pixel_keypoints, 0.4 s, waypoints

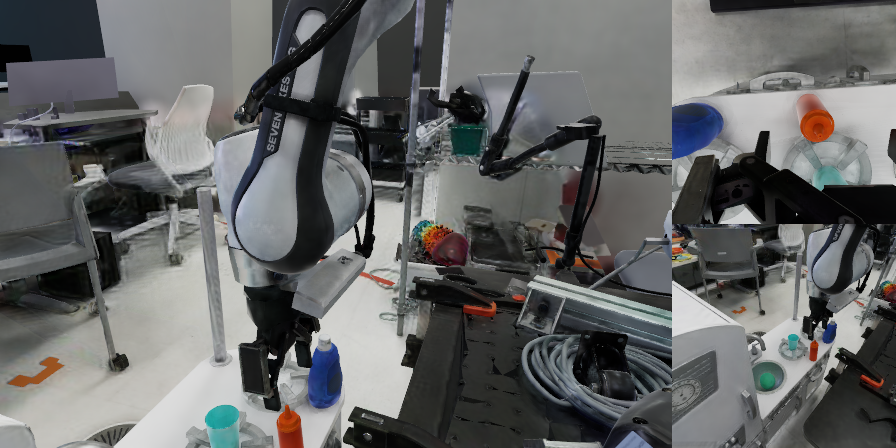R -61 221 612, 12 95 29, -39 32 -87, 88. Camera 563, 0 -94 -34

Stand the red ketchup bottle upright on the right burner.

R440704547471774541434853549
